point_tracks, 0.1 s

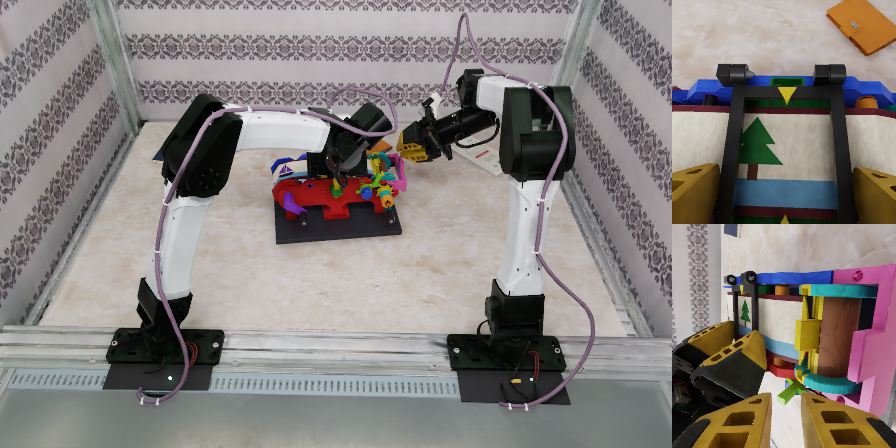R 142 -156 1120, -83 33 45, 56 53 64, 13. L -2 -125 1135, -11 0 99, 99 -7 11, 67. Camera 820, 0 -73 -69
0: (456.1, 127.1, 1.065)
1: (399.5, 145.4, 1.109)
2: (407.0, 155.1, 1.131)
10: (341.5, 158.7, 1.016)
11: (355.0, 164.7, 1.140)
12: (314.7, 166.9, 1.131)

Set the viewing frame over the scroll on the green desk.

0: (456.1, 127.1, 1.066)
1: (399.6, 145.6, 1.110)
2: (406.9, 155.0, 1.130)
10: (341.4, 158.8, 1.016)
11: (359.9, 164.4, 1.142)
12: (309.2, 167.2, 1.130)
